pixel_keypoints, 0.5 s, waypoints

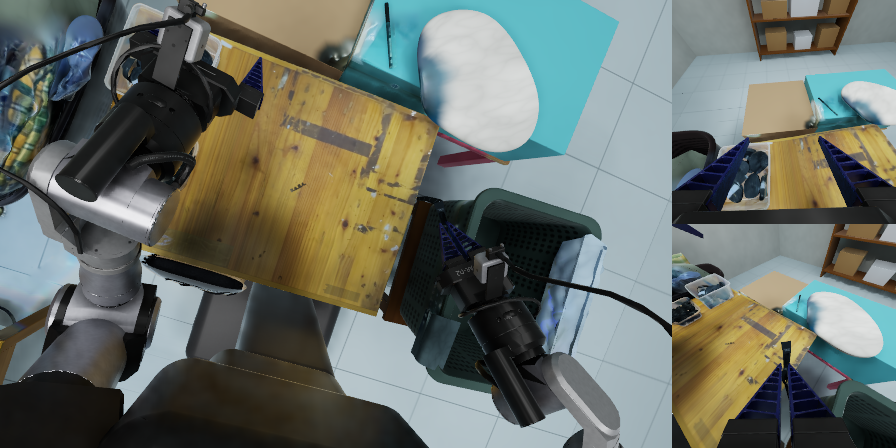R 194 5 690, -35 -82 45, 94 -34 10, 11. L -157 -252 542, 28 -81 52, 89 43 18, 103. Camera 845, 15 10 -98

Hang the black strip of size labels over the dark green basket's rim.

R730589538706497543716498543
